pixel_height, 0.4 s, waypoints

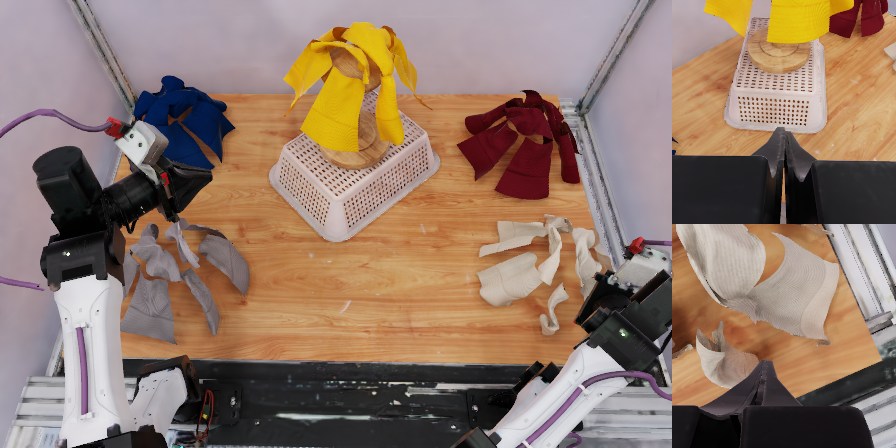R 429 819 312, 30 67 68, 90 4 -43, 0. L -216 617 453, 71 14 69, 70 0 -72, 0. Camera 951, -2 86 51, 100 2 0

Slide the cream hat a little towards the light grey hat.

R583314078500501496500 L204175334499500500500
